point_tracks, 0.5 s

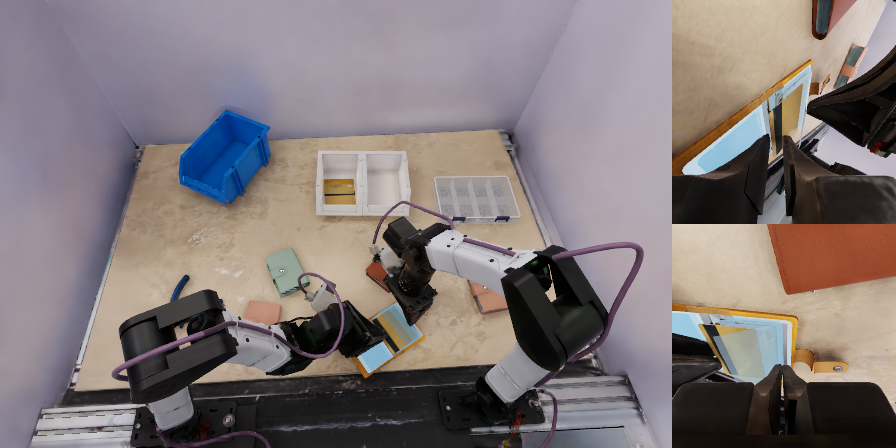R 165 209 860, -12 62 77, 83 -36 42, 0. L 92 243 843, 66 -5 75, 50 -72 -49, 13. Camera 864, -1 -54 -84
0: (426.0, 291.3, 0.767)
1: (406.5, 319.5, 0.856)
2: (413.1, 315.4, 0.864)
10: (342.3, 350.8, 0.753)
11: (382.1, 330.4, 0.835)
12: (373.8, 339.0, 0.851)

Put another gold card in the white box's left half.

0: (425.1, 292.5, 0.771)
1: (405.7, 320.2, 0.860)
2: (412.3, 316.0, 0.868)
10: (342.9, 350.7, 0.755)
11: (381.7, 331.2, 0.838)
12: (375.0, 338.2, 0.851)
